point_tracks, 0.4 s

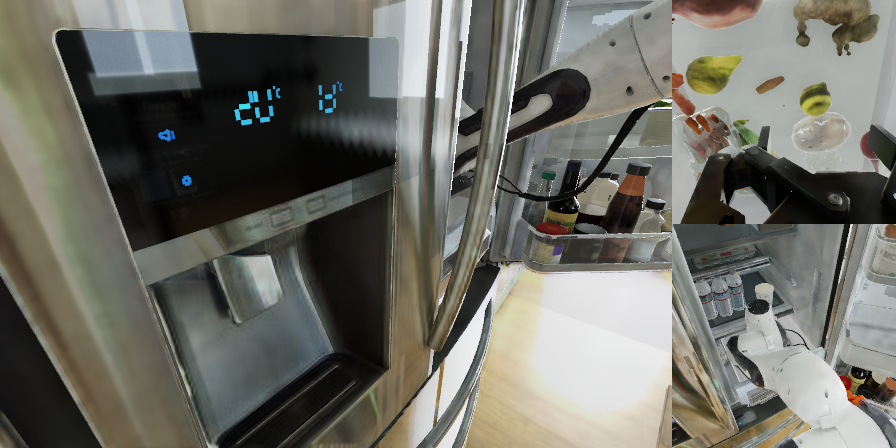R 153 18 813, -11 79 61, -76 33 -56, 88. Camera 497, -5 -90 -43
0: (409.0, 190.5, 0.740)
1: (410.8, 224.1, 0.843)
2: (382.4, 238.9, 0.783)

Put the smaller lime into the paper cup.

0: (407.0, 189.2, 0.740)
1: (408.1, 223.9, 0.843)
2: (380.7, 238.4, 0.778)
